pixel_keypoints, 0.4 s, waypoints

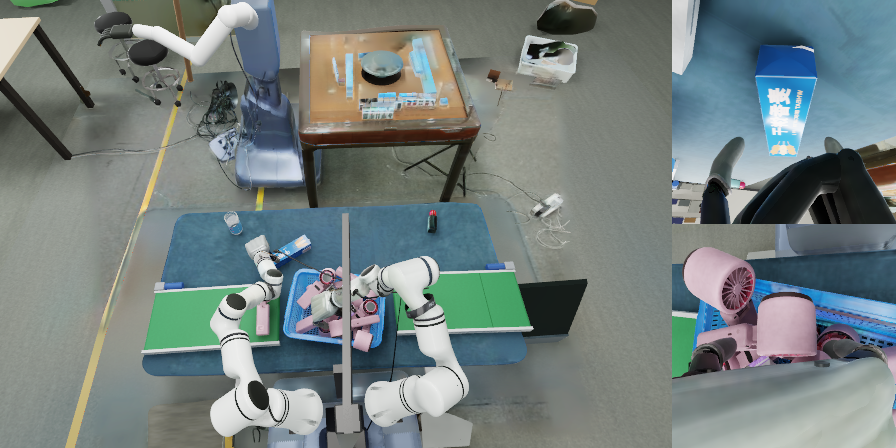R -3 328 1262, 41 63 66, -91 29 30, 87, tips -1 76 139, -12 150 155, -14 79 84, -31 80 76, -48 86 70. L -254 116 1483, 52 14 84, -58 -67 47, 75, tips 18 76 138, 33 145 146, 27 79 92, 41 82 81, 57 89 63. Camera 1394, -2 -54 -84

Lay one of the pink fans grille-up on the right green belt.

R487623517514643517488652514t500500500i500500500 L415540500430529502444558498t500500500i500500500
